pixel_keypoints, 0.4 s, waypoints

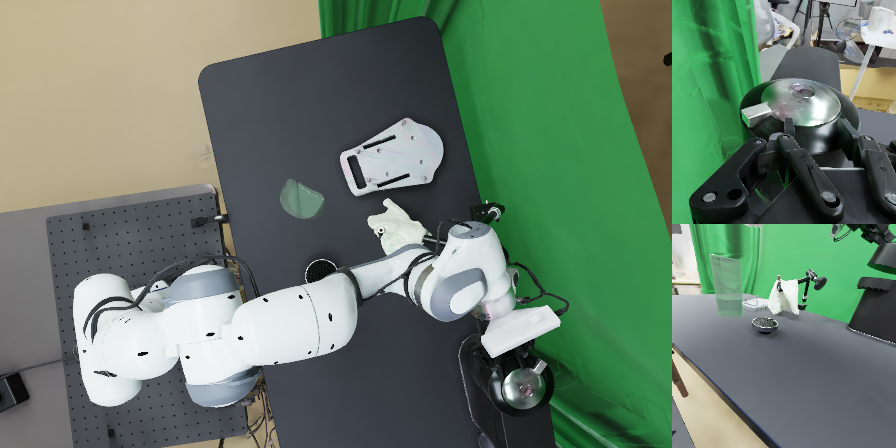R 353 291 1013, 36 82 44, -91 41 -2, 41. Camera 1379, 0 -4 -100

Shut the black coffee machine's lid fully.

R655632544680686542657702543
